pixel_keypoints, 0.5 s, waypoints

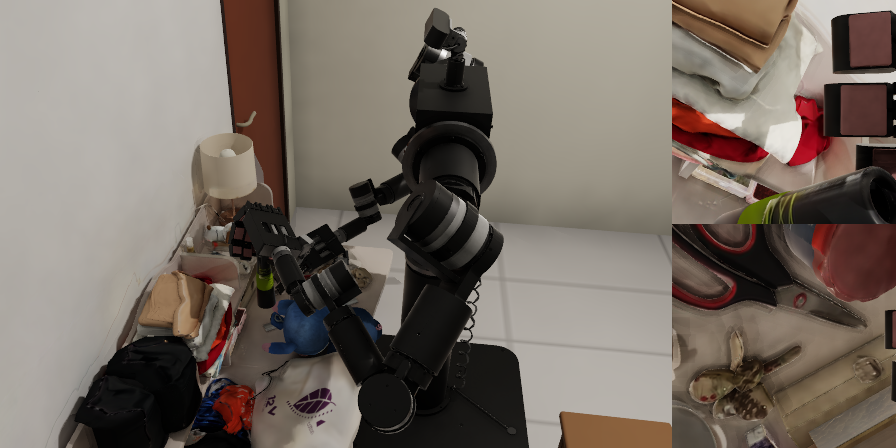R -108 183 2080, -11 99 -13, -99 -11 5, 68, tips -30 90 161, -6 168 192, -22 184 162, -20 204 135. L -192 81 1698, 26 8 96, 91 32 -27, 25, tips -21 -99 156, -29 -138 154, -41 -139 116, -40 -158 90. Camera 1392, 0 -83 -56

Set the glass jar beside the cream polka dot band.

R469507483480567483449561483i498504504m510511509r510511508 L408544500433550500420543499t500500500i500499500m500501500r500500500
